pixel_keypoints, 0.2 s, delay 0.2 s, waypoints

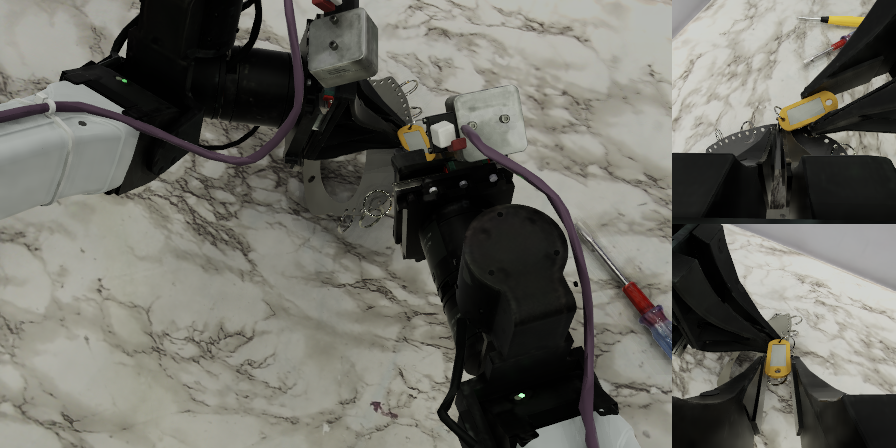R 66 -55 698, -22 -82 53, 97 -21 8, 20. L 47 -77 732, 97 10 23, 0 92 -40, 2. Camera 755, 0 -38 -92

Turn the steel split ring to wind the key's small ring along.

R611578479562381486588376484 L414310505558358502558330499
